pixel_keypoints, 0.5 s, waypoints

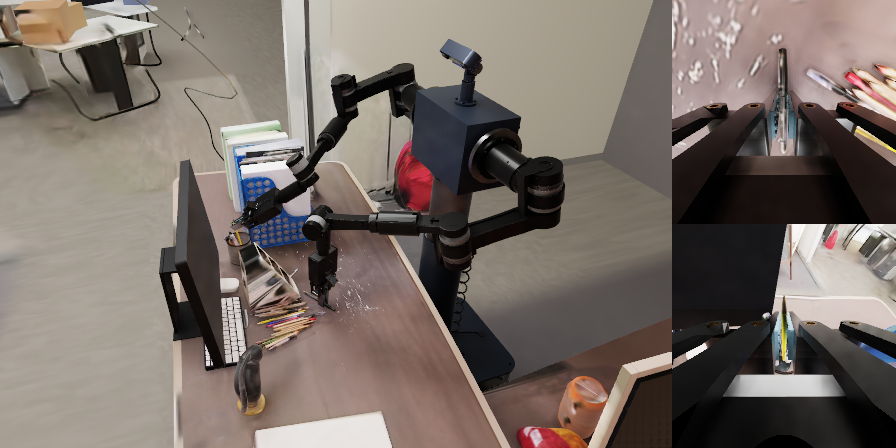R -350 4 1743, -78 41 47, 0 -75 66, 5. L -43 253 1644, -2 81 59, -65 44 -62, 8. Camera 1154, 0 -83 -56

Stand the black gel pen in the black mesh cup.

R426484506400512503402499508 L487567493485610495489606491
